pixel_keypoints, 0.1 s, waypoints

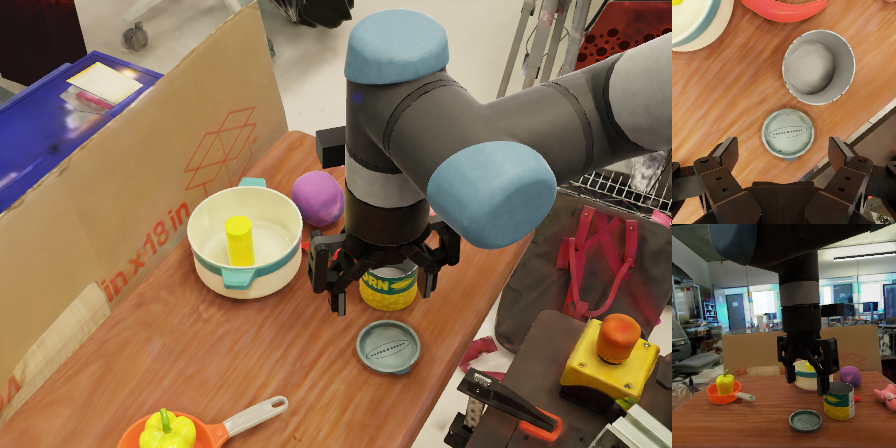R 45 70 845, 0 70 71, 97 -19 18, 79. Camera 730, 0 -70 -72

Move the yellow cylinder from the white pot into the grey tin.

R461392553416537549513508549
